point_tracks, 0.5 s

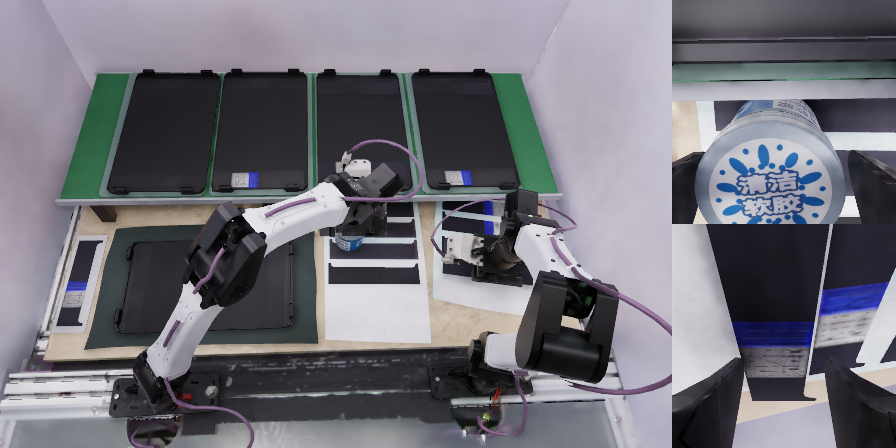R 366 98 1027, -1 33 95, 12 -94 32, 52. L 33 10 1050, -4 0 100, 100 -1 4, 90. Camera 963, 3 -50 -87
0: (525.2, 254.2, 0.914)
1: (503.8, 284.8, 1.016)
2: (504.0, 253.0, 1.039)
10: (355.0, 228.9, 0.930)
11: (375.1, 228.3, 1.053)
12: (326.1, 228.6, 1.048)

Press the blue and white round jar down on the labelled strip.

0: (527.3, 239.0, 0.914)
1: (506.5, 277.5, 1.004)
2: (505.0, 252.0, 1.034)
10: (355.4, 229.1, 0.928)
11: (375.6, 228.3, 1.050)
12: (326.4, 228.6, 1.046)
